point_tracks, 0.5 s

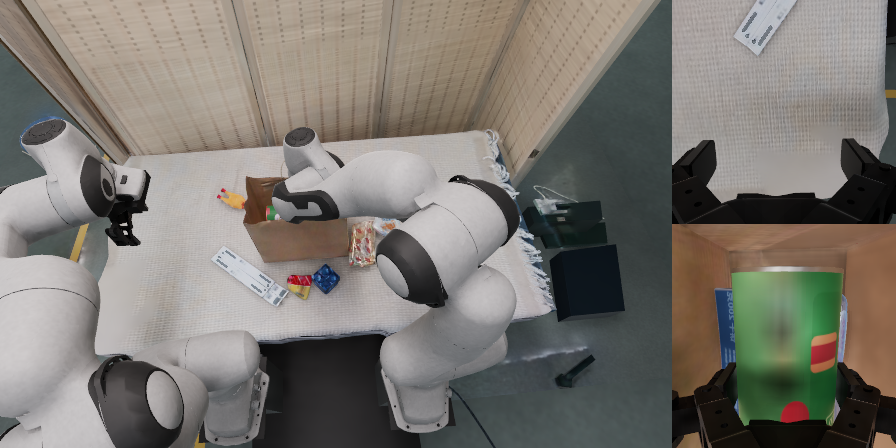R -72 -34 1117, 2 49 87, 8 87 -49, 63. L -471 4 901, 2 47 88, 4 88 -47, 85. Camera 1132, -1 -47 -88
0: (308.1, 189.7, 1.013)
1: (311.0, 201.0, 1.138)
2: (312.5, 224.7, 1.097)
10: (112.5, 198.9, 0.795)
11: (134.9, 245.3, 0.876)
12: (144.0, 206.8, 0.925)

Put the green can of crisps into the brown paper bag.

0: (307.7, 197.6, 1.040)
1: (310.3, 208.4, 1.163)
2: (311.4, 229.2, 1.128)
10: (112.4, 199.0, 0.795)
11: (134.8, 245.4, 0.876)
12: (143.9, 206.8, 0.925)
